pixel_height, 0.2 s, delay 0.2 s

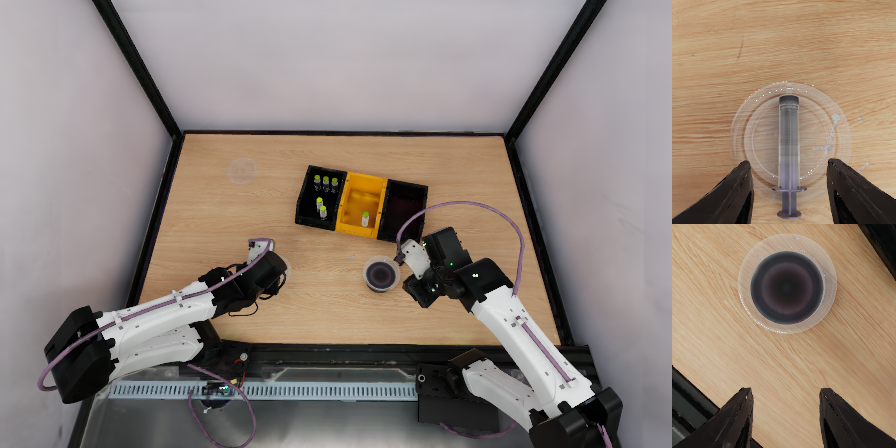R 180 810 301, -27 91 30, 73 -1 68, 36. L -175 889 365, 8 79 61, 99 -1 -12, 37. Camera 968, 0 87 49, 100 0 0

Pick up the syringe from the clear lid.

R413283158500500500501 L268269067499500500501
